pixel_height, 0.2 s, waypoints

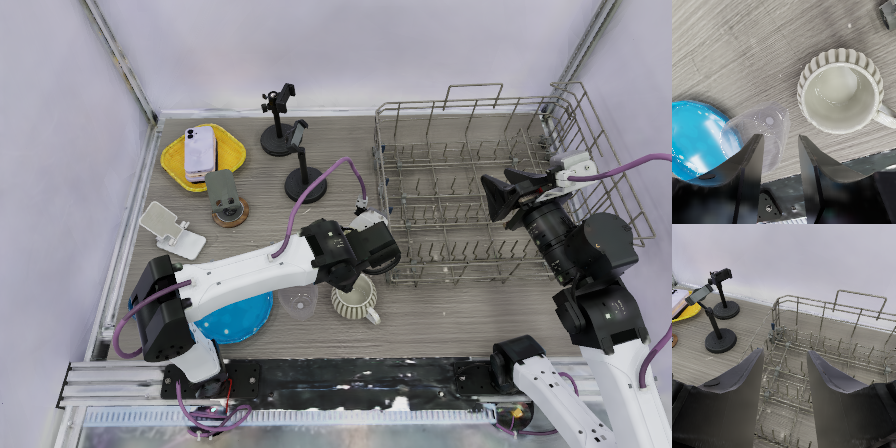R 256 576 415, -34 -6 94, 94 0 34, 35. L -16 807 356, 1 86 52, 85 27 -46, 28. Camera 968, -1 87 50, 100 1 0

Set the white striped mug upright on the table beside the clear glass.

R501177391500500500501 L314246210501526472499
